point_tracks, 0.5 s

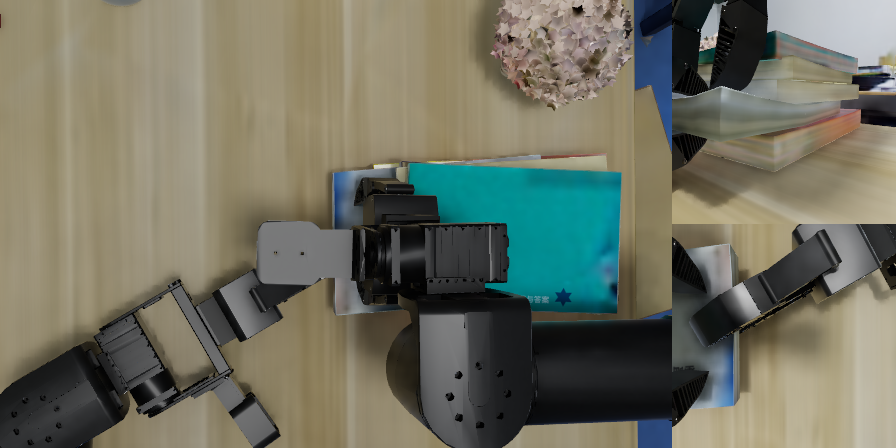R 31 15 950, -18 -1 98, -1 -100 -2, 62. L 18 18 972, 86 -50 11, -10 5 99, 20. Camera 1016, -1 2 -100
0: (399.6, 244.2, 0.832)
1: (369.6, 283.4, 0.950)
2: (368.9, 196.2, 0.949)
10: (246.5, 304.9, 0.958)
11: (352.3, 242.8, 0.992)
12: (357.4, 241.7, 0.952)

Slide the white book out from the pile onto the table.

0: (400.8, 244.0, 0.832)
1: (370.6, 283.1, 0.951)
2: (369.9, 196.2, 0.949)
10: (214.5, 305.9, 0.959)
11: (322.2, 243.6, 0.983)
12: (324.1, 243.1, 0.963)
